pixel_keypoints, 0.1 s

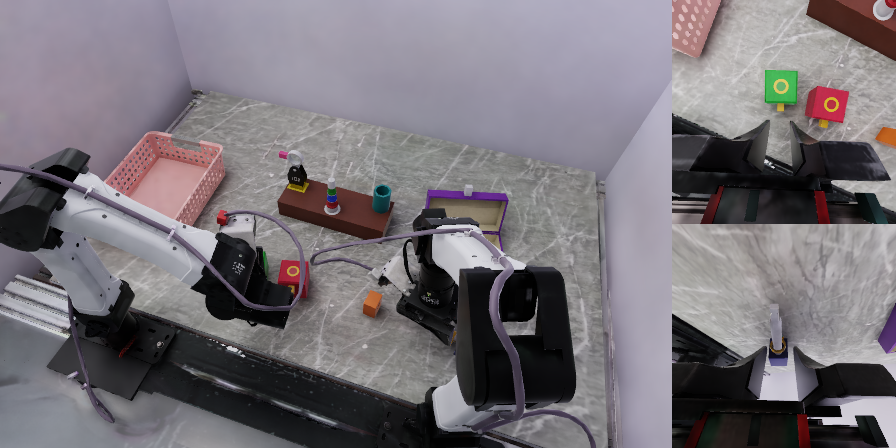R 206 192 812, 9 65 75, 55 -66 51, 43. L -166 114 835, -4 -17 98, 100 -7 3, 33. Camera 799, -1 -62 -78

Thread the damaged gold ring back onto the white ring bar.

R619612509603686504620643508 L401624500428588500397591500
